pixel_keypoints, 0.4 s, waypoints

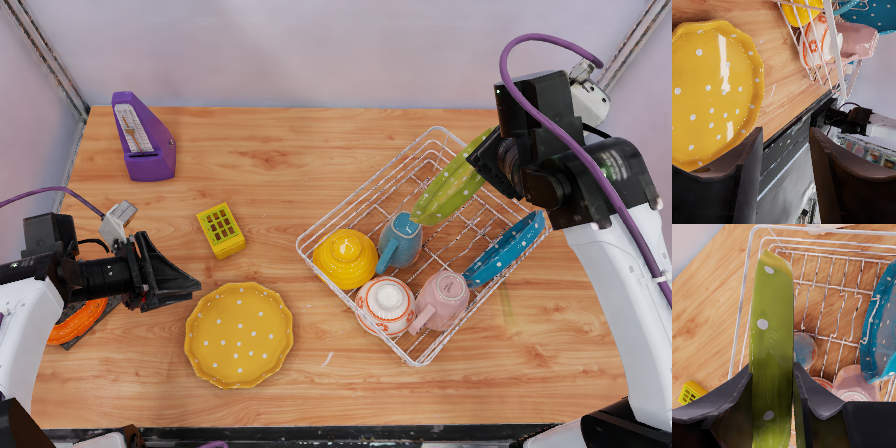R 213 -88 671, 17 -32 93, 77 64 8, 25. L -234 98 763, 75 -10 65, 55 -45 -70, 35. Camera 891, 2 -47 -88

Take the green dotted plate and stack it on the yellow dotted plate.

R648441447615386449626400452 L272603492357562494345585498
